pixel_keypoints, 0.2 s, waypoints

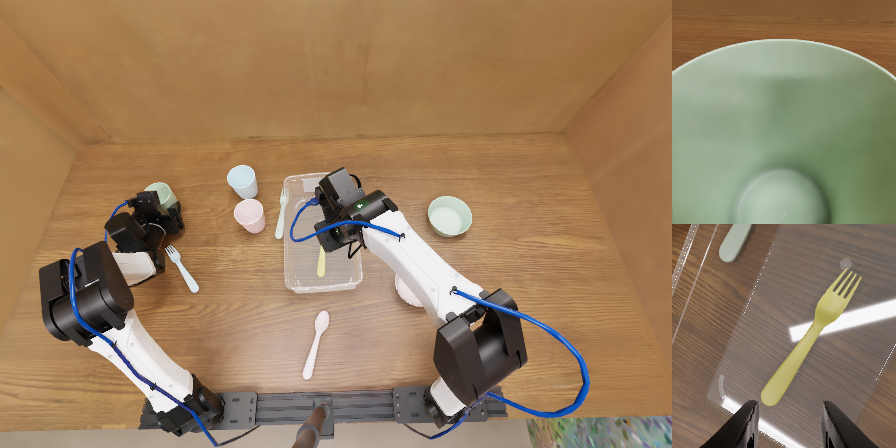R -17 30 735, -32 22 92, 85 -36 38, 30. L -486 -51 896, -10 -66 74, 99 -10 4, 65. Camera 814, -1 -43 -90

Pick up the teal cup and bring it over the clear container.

R533509395490535386506508403 L316515497338470495322473497
